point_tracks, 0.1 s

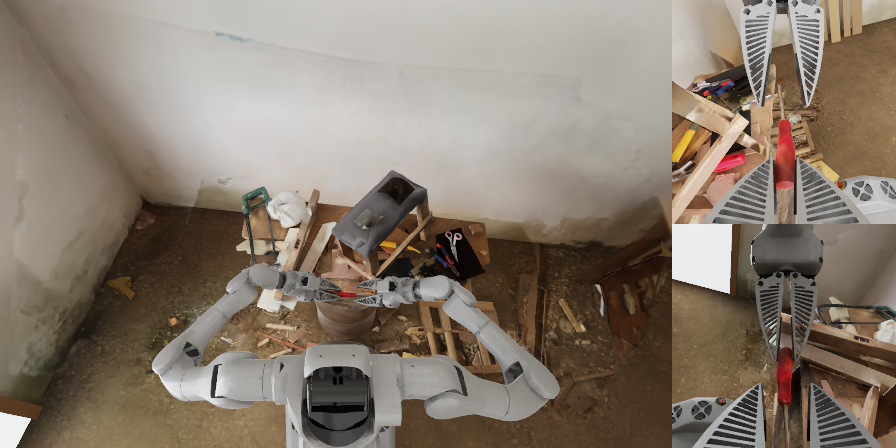R 85 249 1403, -73 17 66, 7 -95 32, 43. L 5 253 1435, 78 27 57, -10 94 -32, 19. Camera 1531, -1 -55 -83
0: (386.9, 291.9, 1.323)
1: (359.1, 302.4, 1.393)
2: (360.1, 284.9, 1.413)
10: (310.7, 287.4, 1.366)
11: (336.9, 298.5, 1.429)
12: (337.9, 287.9, 1.441)

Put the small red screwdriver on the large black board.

0: (384.6, 291.9, 1.328)
1: (356.9, 302.5, 1.398)
2: (357.9, 284.6, 1.418)
10: (310.7, 286.8, 1.366)
11: (337.0, 296.2, 1.431)
12: (337.7, 289.1, 1.439)
